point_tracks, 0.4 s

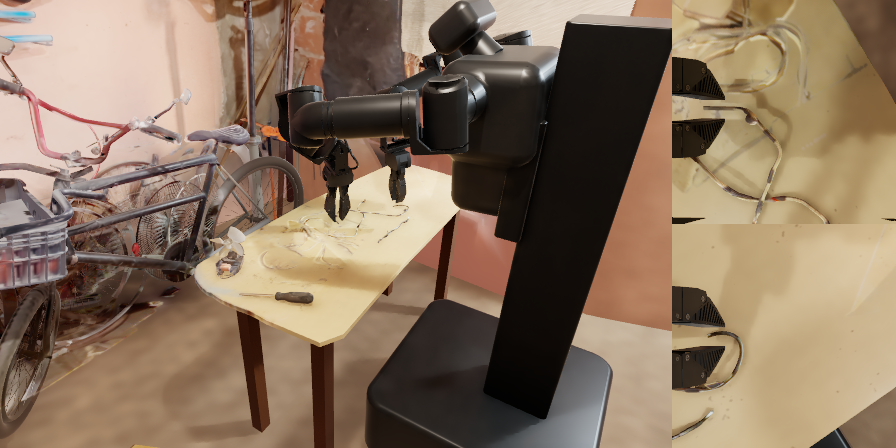R 215 -92 1637, 6 86 51, 42 44 -79, 20. L 4 -25 1486, -1 85 53, 94 -18 31, 21. Camera 765, 0 -86 -50
0: (397.6, 166.1, 1.576)
1: (394.2, 195.5, 1.653)
2: (400.3, 200.0, 1.621)
10: (337.7, 182.1, 1.423)
11: (343.2, 214.9, 1.492)
12: (331.3, 217.1, 1.479)

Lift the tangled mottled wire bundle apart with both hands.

0: (397.4, 172.3, 1.587)
1: (394.1, 201.1, 1.665)
2: (400.1, 205.9, 1.632)
10: (337.3, 187.1, 1.430)
11: (343.1, 219.7, 1.499)
12: (330.9, 221.9, 1.486)
